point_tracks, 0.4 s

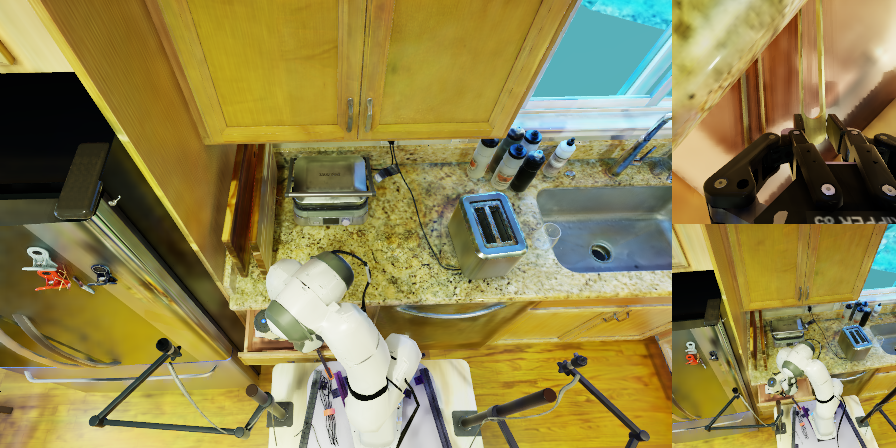R -147 401 1514, 19 34 92, 69 62 -37, 24. Camera 1414, 0 -51 -86
0: (286.7, 328.9, 1.404)
1: (292.5, 328.0, 1.522)
2: (300.3, 336.5, 1.506)

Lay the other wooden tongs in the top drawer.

0: (287.7, 330.7, 1.442)
1: (296.5, 329.6, 1.558)
2: (300.2, 333.2, 1.551)
